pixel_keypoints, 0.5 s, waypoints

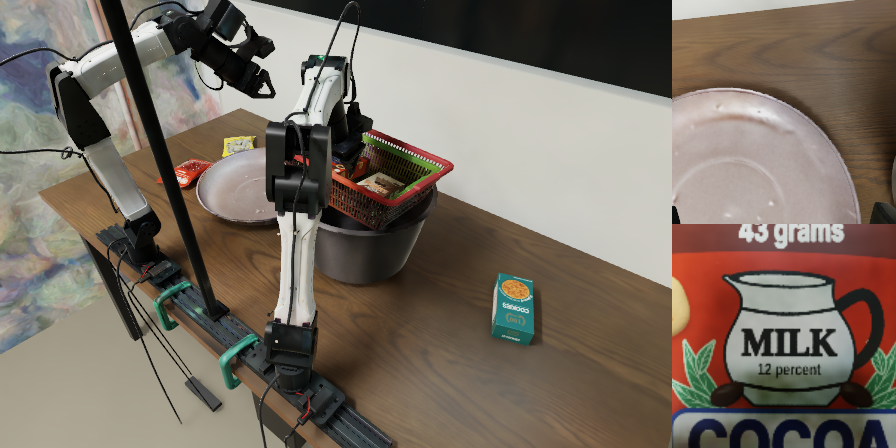R 11 -137 968, 14 58 81, 77 45 -45, 61. L -174 -320 1009, 52 21 83, 69 47 -55, 59. Camera 759, 1 -77 -64

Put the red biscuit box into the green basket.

R496358502494406502519425504 L392262500439310498418293502
